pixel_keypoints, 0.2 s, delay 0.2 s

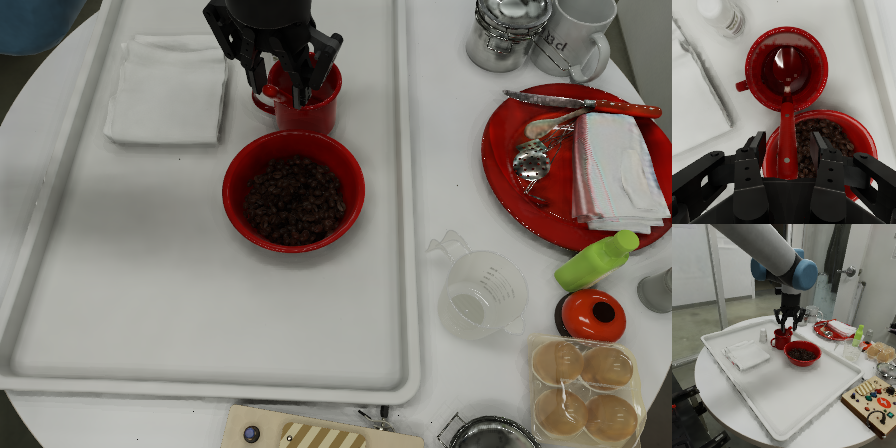R -61 -148 536, -2 44 90, 91 37 -16, 41. Camera 560, 2 -44 -90

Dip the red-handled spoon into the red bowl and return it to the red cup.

R431170523434303512451312524
